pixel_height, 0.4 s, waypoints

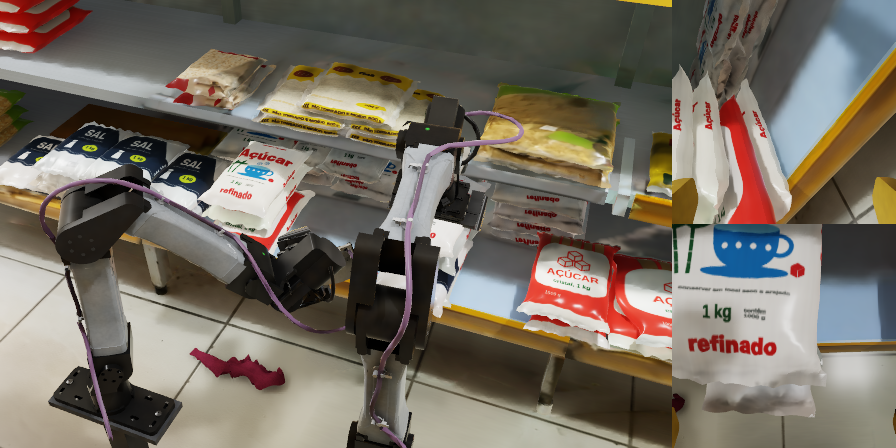R 165 708 880, 18 86 48, 93 1 -37, 93. L -48 833 904, 19 42 89, 31 83 -46, 75. Camera 958, 0 64 77, 100 1 0

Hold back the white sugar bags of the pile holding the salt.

R429223224499502496500 L339282100526509511499
